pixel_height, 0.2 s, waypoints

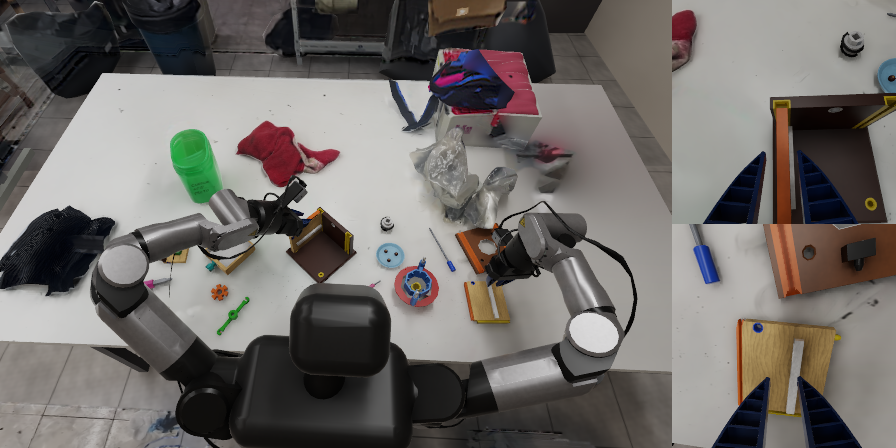R 442 977 441, -9 100 1, 99 8 9, 23. L -98 909 621, 50 72 48, 70 -1 -72, 26. Camera 1051, 0 83 55, 100 0 0

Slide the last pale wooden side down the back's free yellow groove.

R496287074499502498501 L303218142500500500501
